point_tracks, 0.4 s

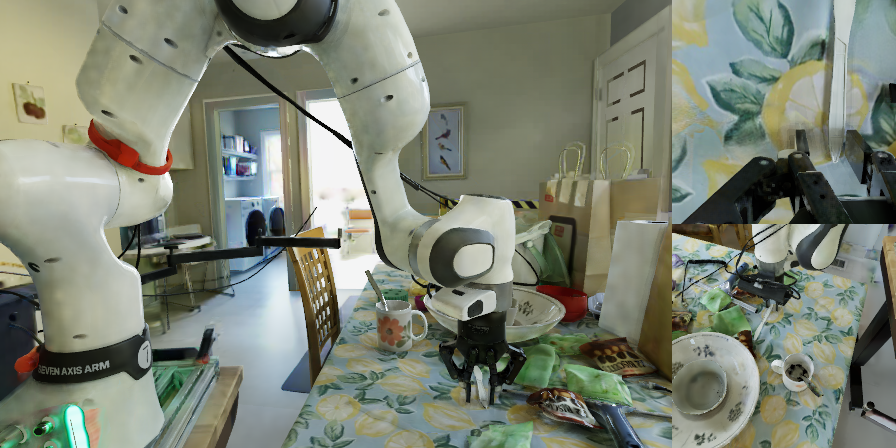R 248 294 633, 6 98 20, 97 0 -25, 33. Camera 380, -4 -99 -10
0: (481.4, 330.2, 0.609)
1: (463.3, 392.2, 0.640)
2: (496.3, 395.7, 0.627)

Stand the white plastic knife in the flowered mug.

0: (485.9, 338.2, 0.616)
1: (468.4, 399.4, 0.647)
2: (501.6, 402.9, 0.633)
